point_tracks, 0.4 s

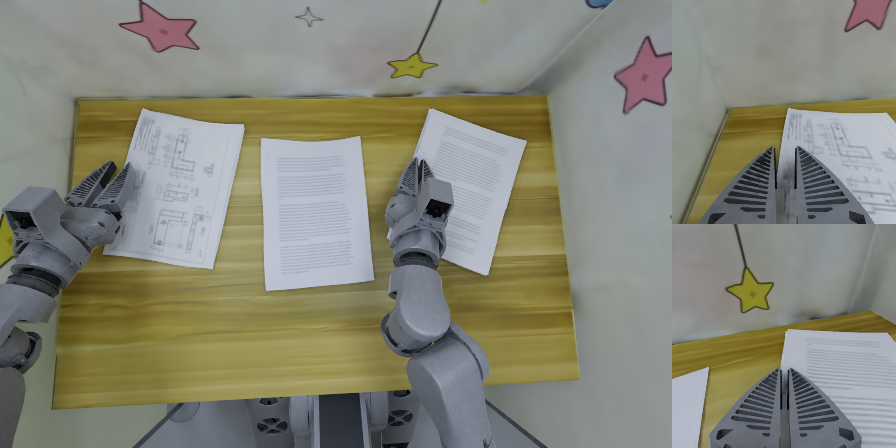R 165 -117 637, 18 -73 66, 97 26 2, 8. L -415 -103 607, 2 -75 66, 100 7 4, 25. Base. Camera 637, 5 -15 -99
0: (417.3, 207.6, 0.558)
1: (411.6, 164.1, 0.636)
2: (424.8, 167.7, 0.637)
10: (84.8, 216.3, 0.528)
11: (131.0, 171.0, 0.608)
12: (107.0, 169.2, 0.606)
base: (0.000, 0.000, 0.000)

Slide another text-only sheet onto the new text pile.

0: (409.2, 207.9, 0.532)
1: (404.5, 162.3, 0.609)
2: (414.6, 164.7, 0.610)
10: (72.7, 226.1, 0.488)
11: (123.3, 175.6, 0.567)
12: (97.0, 173.8, 0.565)
